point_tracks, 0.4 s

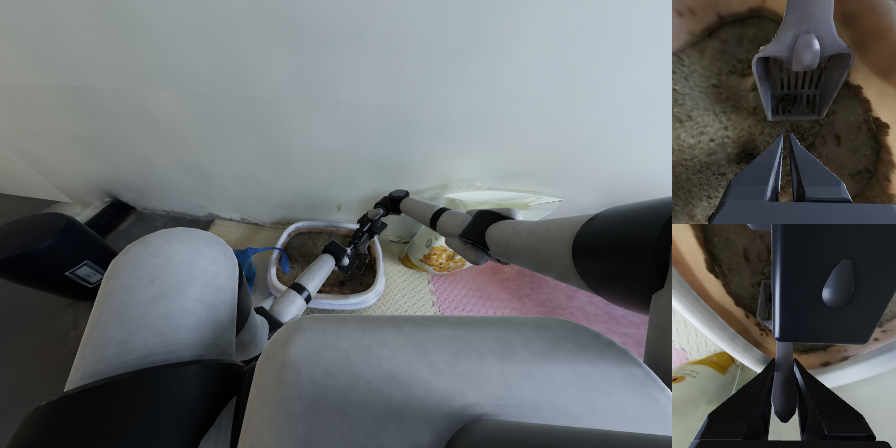R 137 58 787, -3 70 71, -77 -47 43, 21. L 48 175 793, 28 40 87, 74 49 -46, 8. Base. Camera 753, 1 -69 -72
0: (373.8, 217.1, 0.702)
1: (373.0, 240.5, 0.779)
2: (364.6, 235.5, 0.796)
10: (339.8, 258.6, 0.689)
11: (349.8, 267.4, 0.787)
12: (344.7, 263.4, 0.800)
base: (0.000, 0.000, 0.000)

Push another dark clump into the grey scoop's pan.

0: (374.5, 216.5, 0.685)
1: (370.5, 239.4, 0.766)
2: (366.5, 236.7, 0.774)
10: (335.9, 261.3, 0.673)
11: (344.9, 273.3, 0.766)
12: (340.2, 268.7, 0.781)
